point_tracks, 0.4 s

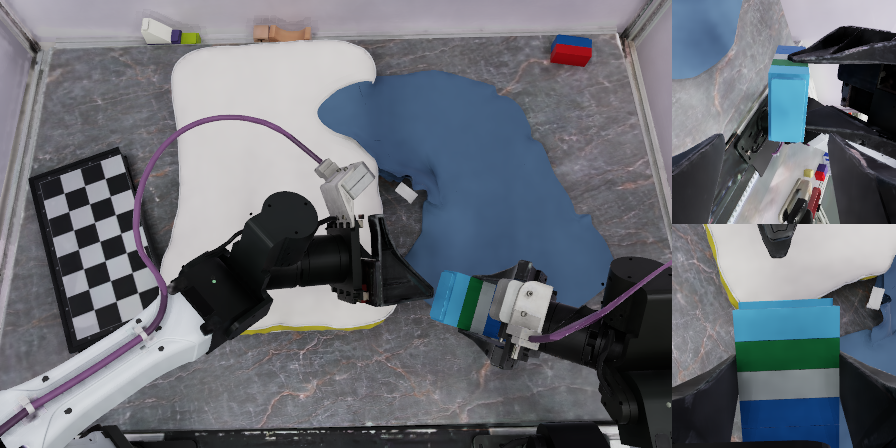R 168 99 678, -83 -21 52, 30 -95 9, 63. L 89 71 669, 93 -5 37, 37 0 -93, 69. Camera 884, -1 -34 -94
0: (575.4, 335.9, 0.617)
1: (463.2, 337.5, 0.675)
2: (482.1, 272.4, 0.682)
10: (316.1, 291.5, 0.624)
11: (428.3, 286.1, 0.628)
12: (391.9, 279.3, 0.710)

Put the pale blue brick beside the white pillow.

0: (575.1, 336.6, 0.616)
1: (467.0, 323.1, 0.674)
2: (476.3, 289.6, 0.678)
10: (323.0, 294.1, 0.625)
11: (435.2, 288.6, 0.627)
12: (399.4, 281.0, 0.709)
